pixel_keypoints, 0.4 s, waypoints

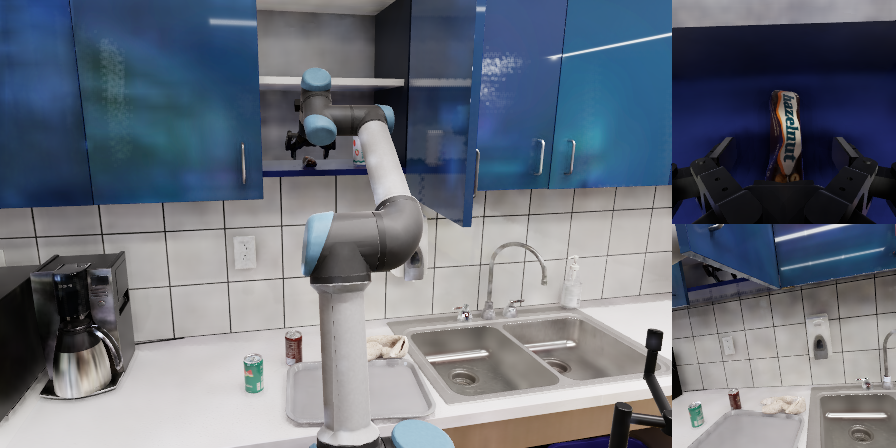R -80 -205 1388, -11 54 83, 99 -4 15, 85. Camera 784, 0 -98 -22

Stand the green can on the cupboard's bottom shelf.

R484359380459404388500403394
